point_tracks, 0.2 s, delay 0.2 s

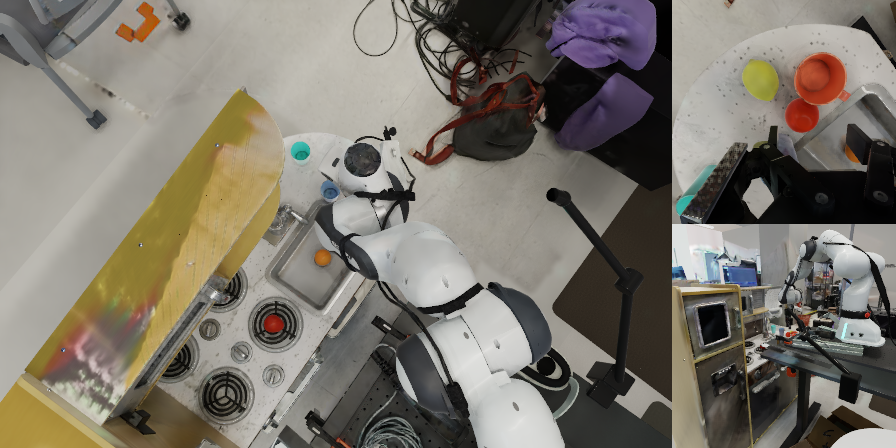R 49 -64 1440, 2 16 99, 20 97 -16, 70. Camera 1562, 0 -15 -99
0: (357.6, 185.9, 1.322)
1: (352.8, 179.0, 1.448)
2: (360.7, 215.5, 1.433)

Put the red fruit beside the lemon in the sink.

0: (357.5, 185.2, 1.324)
1: (351.7, 178.4, 1.450)
2: (359.8, 214.7, 1.436)
